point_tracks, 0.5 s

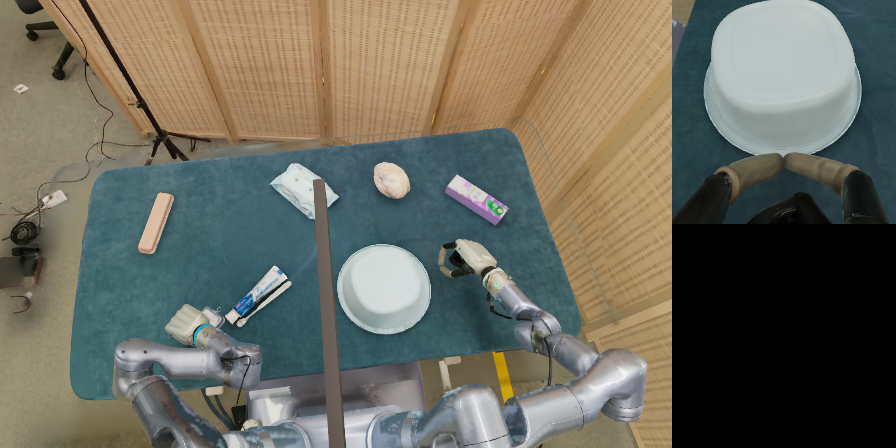R 274 113 1178, -65 41 64, -14 -89 42, 0, tips 7 103 104, -4 108 139, -13 81 90, -30 76 87, -48 78 84. L -342 263 1160, 19 23 95, -81 -51 29, 60, tips 7 82 129, 23 134 143, 29 76 97, 41 77 77, 57 76 69. Camera 1231, -1 -42 -91
0: (479.5, 250.0, 1.101)
1: (441.3, 270.5, 1.174)
2: (439.5, 263.4, 1.182)
3: (0.007, 0.103, 0.104)
4: (-0.004, 0.108, 0.139)
5: (-0.013, 0.081, 0.090)
6: (-0.030, 0.076, 0.087)
7: (-0.048, 0.078, 0.084)
10: (179.5, 324.7, 1.045)
11: (192.6, 316.9, 1.171)
12: (215.1, 334.5, 1.148)
13: (0.007, 0.082, 0.129)
14: (0.023, 0.134, 0.143)
15: (0.029, 0.076, 0.097)
16: (0.041, 0.077, 0.077)
17: (0.057, 0.076, 0.069)

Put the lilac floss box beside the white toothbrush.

0: (479.5, 250.1, 1.101)
1: (441.3, 270.6, 1.174)
2: (439.4, 263.5, 1.182)
10: (212.5, 315.6, 1.052)
11: (225.9, 310.4, 1.176)
12: (242.3, 326.0, 1.156)
14: (0.023, 0.133, 0.143)
